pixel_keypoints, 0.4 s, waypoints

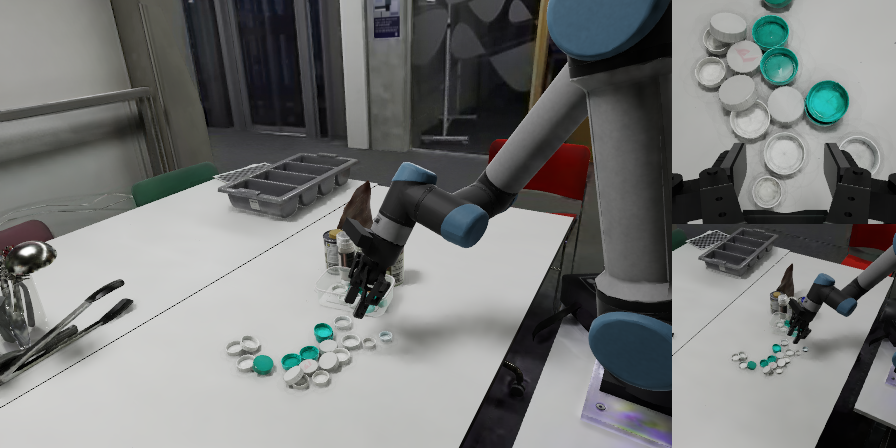R 40 163 894, -39 89 23, -28 -36 89, 49. Camera 617, -6 -91 -41

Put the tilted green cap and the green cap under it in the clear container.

R514547519502637522504612531
